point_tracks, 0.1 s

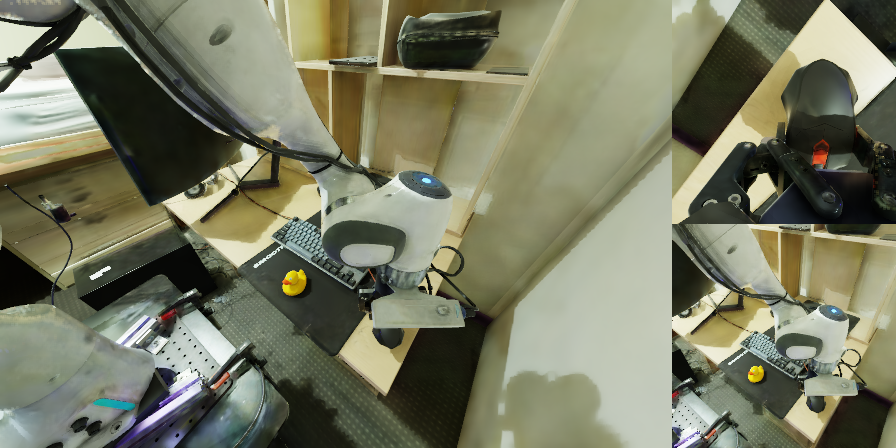R 115 210 499, 0 77 64, -100 -1 2, 65. Camera 552, -1 -76 -65
0: (394.8, 284.5, 0.422)
1: (404.6, 315.5, 0.498)
2: (367.4, 314.8, 0.500)

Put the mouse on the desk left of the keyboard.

0: (390.8, 264.1, 0.441)
1: (392.6, 297.0, 0.517)
2: (373.4, 296.4, 0.519)
